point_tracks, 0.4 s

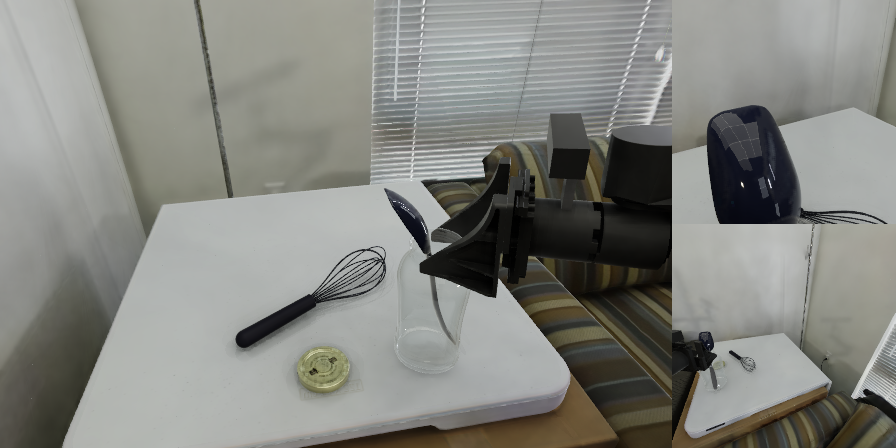R 111 32 466, -92 -10 38, 37 -50 78, 57. Camera 431, -3 -86 -51
0: (558.6, 267.6, 0.420)
1: (429.7, 273.7, 0.436)
2: (442.7, 234.8, 0.496)

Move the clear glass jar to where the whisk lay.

0: (557.2, 273.7, 0.420)
1: (431.9, 267.8, 0.449)
2: (437.7, 250.1, 0.478)
